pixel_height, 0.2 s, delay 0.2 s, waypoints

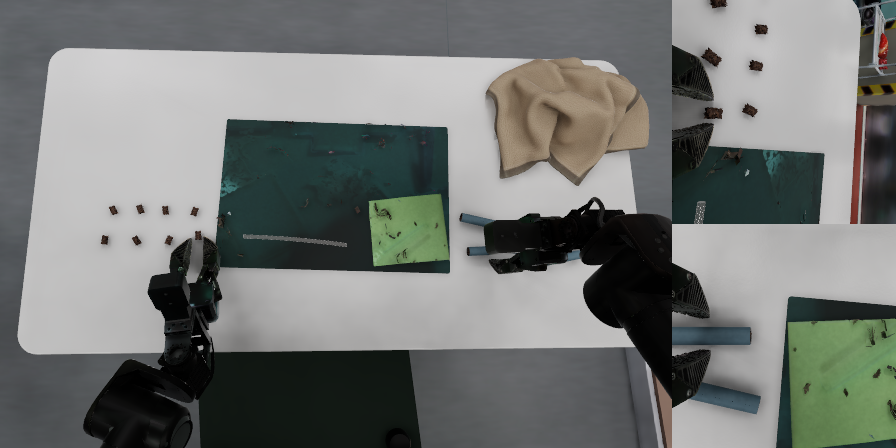R 348 836 97, -18 98 -1, -4 0 100, 31. L -216 839 109, -12 57 81, 99 0 14, 22. Camera 850, 5 98 17, 100 -5 0

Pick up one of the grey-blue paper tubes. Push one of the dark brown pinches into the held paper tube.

R493251014500500500497 L198243010500500500498
